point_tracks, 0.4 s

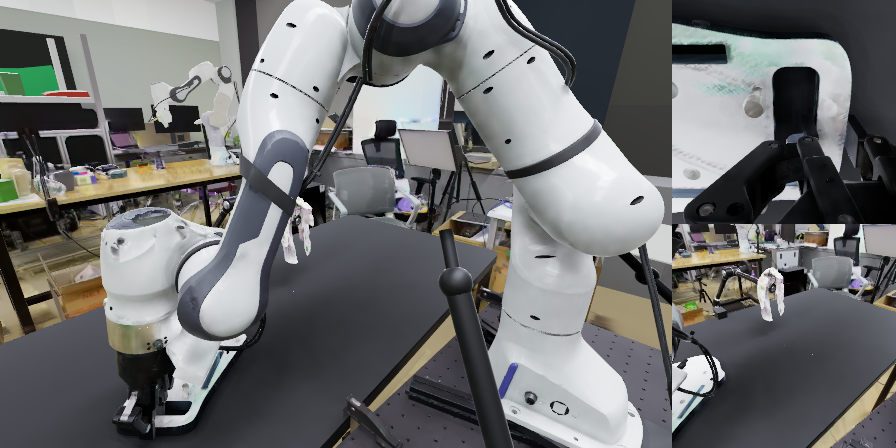R -287 312 511, -14 93 33, 0 34 -94, 22. Camera 485, 0 -94 -33
0: (148.3, 362.6, 0.471)
1: (159.6, 411.3, 0.531)
2: (145.2, 435.8, 0.491)

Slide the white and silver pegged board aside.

0: (189.9, 344.2, 0.499)
1: (193.7, 397.4, 0.549)
2: (187.9, 407.8, 0.530)
